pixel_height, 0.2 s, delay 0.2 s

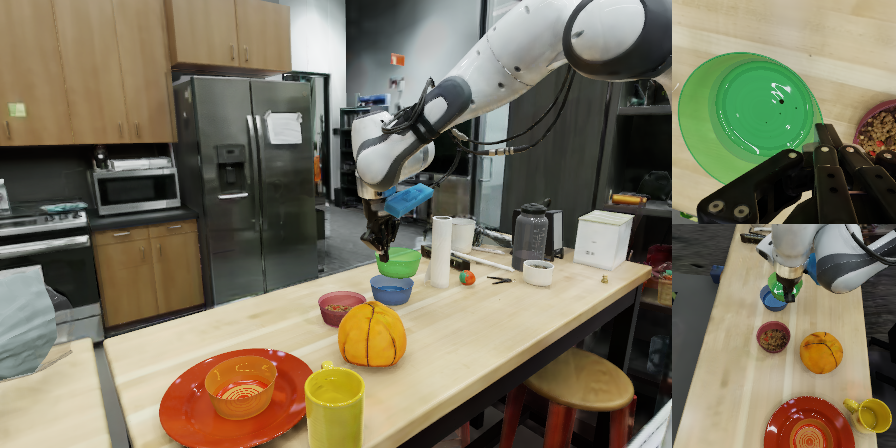R 112 314 909, 13 98 15, -68 20 -71, 2. Camera 463, 0 24 97, 100 2 0

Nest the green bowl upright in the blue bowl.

R378268108500500498498
